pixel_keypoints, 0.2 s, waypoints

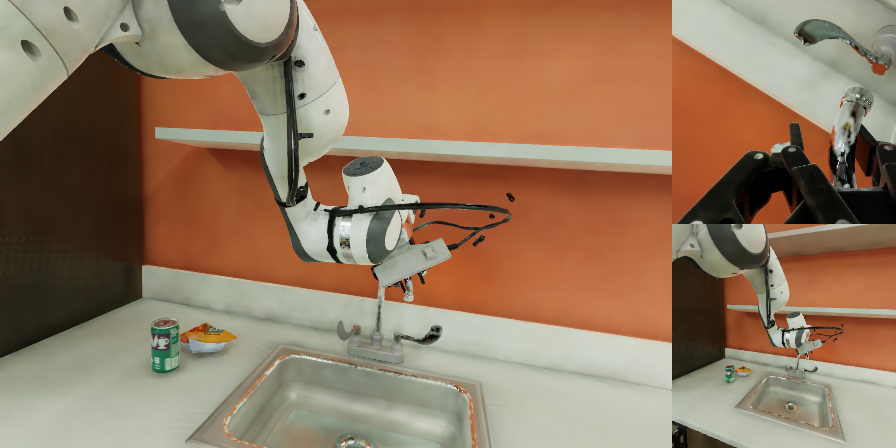R 168 130 860, 37 66 65, -90 44 6, 37. Camera 459, 6 -99 -16

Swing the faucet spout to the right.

R565539514589581514569595513
